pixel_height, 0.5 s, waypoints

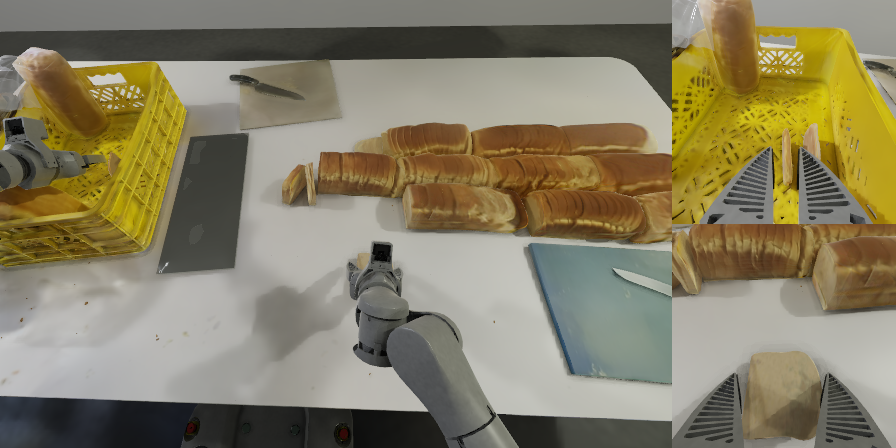R 76 694 282, 7 82 57, 99 0 -13, 110. L -667 582 557, -15 69 71, 98 0 21, 32. Camera 721, -2 86 51, 100 3 0

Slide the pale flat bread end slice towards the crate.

R375267023501501500480 L094160140500500500502
